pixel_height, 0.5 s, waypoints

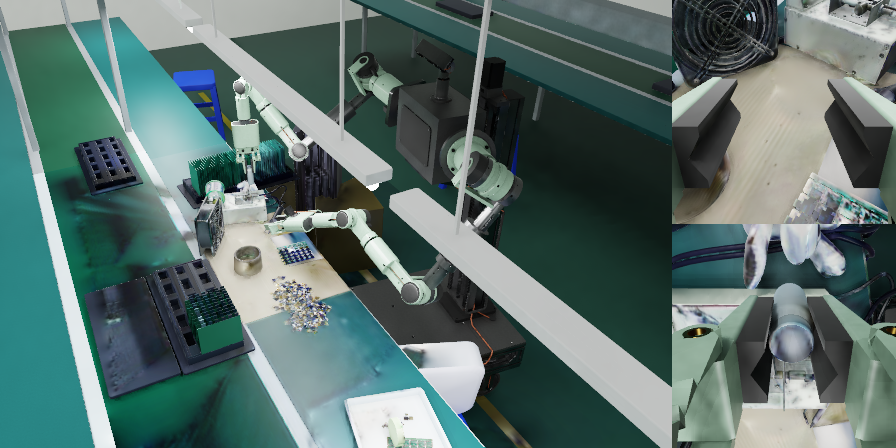R -336 1119 2017, 1 100 0, 98 -1 20, 16. L -213 1138 1671, -72 42 56, 61 0 79, 44. Camera 1282, 0 56 83, 100 0 0

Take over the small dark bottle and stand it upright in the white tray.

R249162191500500501490 L274223142500500500502
